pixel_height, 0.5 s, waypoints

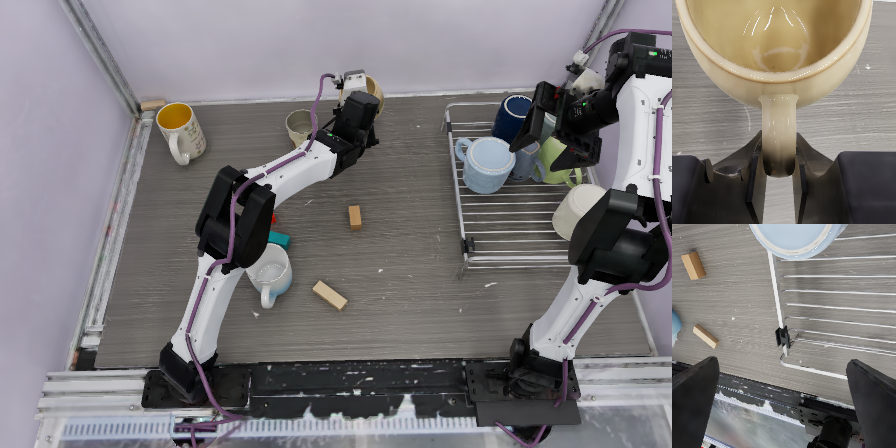R 331 695 535, -38 86 33, 88 45 -15, 89. L 23 825 719, 12 48 87, 98 -18 -4, 17. Camera 942, -4 87 50, 100 5 0

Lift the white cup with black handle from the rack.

R584177216508497461500 L363141069488494521483
